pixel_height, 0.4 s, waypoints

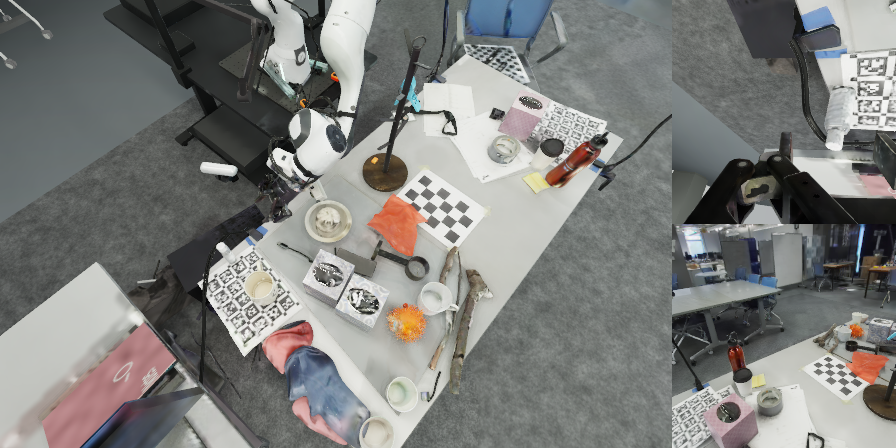R -219 855 480, -65 75 -15, 41 18 -89, 63. Camera 1028, 0 89 45, 100 0 0

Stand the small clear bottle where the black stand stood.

R246240104473515516501
